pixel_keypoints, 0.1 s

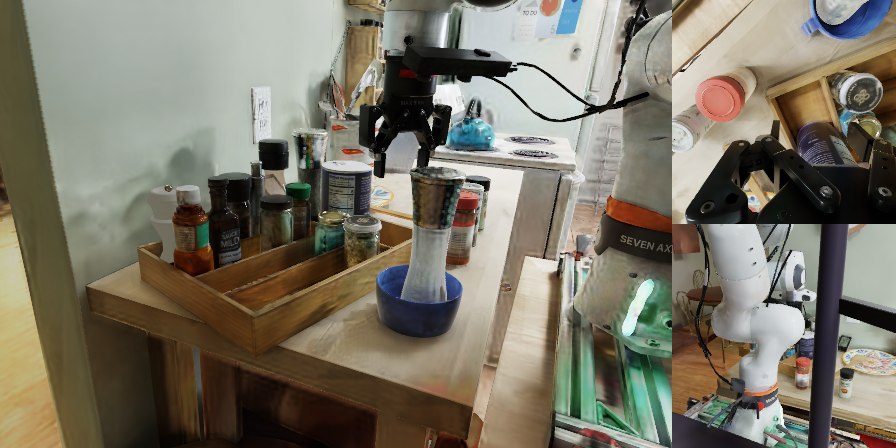R 98 -78 659, -4 93 36, -91 11 -40, 72. Camera 301, 3 -94 -34

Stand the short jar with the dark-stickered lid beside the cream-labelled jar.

R537318436555442449505454422
